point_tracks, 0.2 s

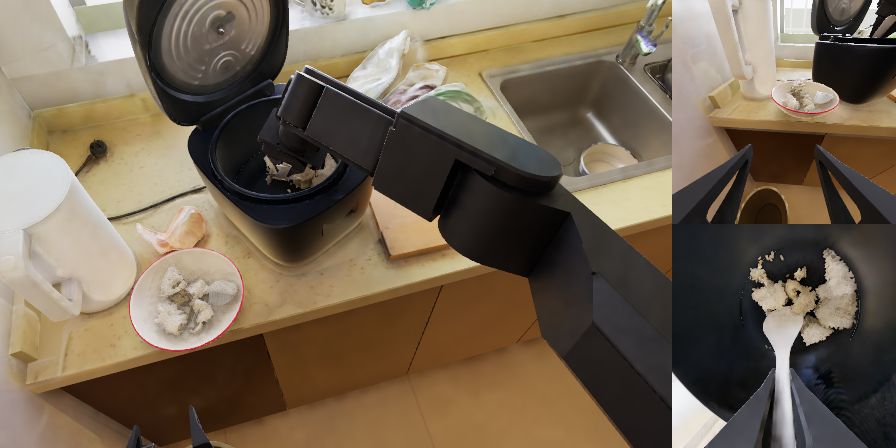R -84 -92 797, -30 43 85, 90 42 10, 15. L -227 268 643, -33 -62 71, 94 -28 19, 70. Camera 773, 0 -56 -83
0: (302.5, 123.8, 0.695)
1: (275.6, 163.5, 0.795)
2: (295.0, 172.7, 0.799)
10: (173.3, 520.8, 0.558)
11: (199.0, 413.4, 0.652)
12: (130.8, 437.6, 0.635)

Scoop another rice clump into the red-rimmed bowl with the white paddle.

0: (289.7, 134.9, 0.669)
1: (269.7, 169.5, 0.776)
2: (281.2, 174.6, 0.779)
10: (173.4, 520.9, 0.558)
11: (199.1, 413.5, 0.652)
12: (130.6, 437.8, 0.635)
